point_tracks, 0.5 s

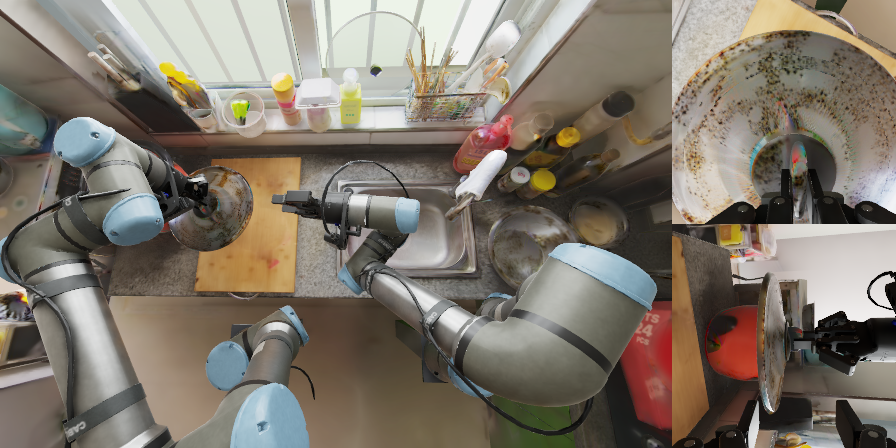R -134 -49 696, -97 -9 23, -20 -27 -94, 60. L -344 -53 723, 10 25 96, -87 48 -3, 13. Camera 998, -4 -24 -97
0: (328.3, 207.6, 0.668)
1: (286.6, 208.9, 0.734)
2: (274.0, 197.9, 0.658)
10: (167.8, 184.9, 0.608)
11: (193.6, 206.0, 0.723)
12: (205.2, 199.7, 0.724)

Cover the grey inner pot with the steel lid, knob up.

0: (329.7, 207.2, 0.659)
1: (287.4, 207.9, 0.724)
2: (274.7, 196.8, 0.648)
10: (166.9, 183.3, 0.603)
11: (194.2, 203.6, 0.718)
12: (201.4, 199.8, 0.719)
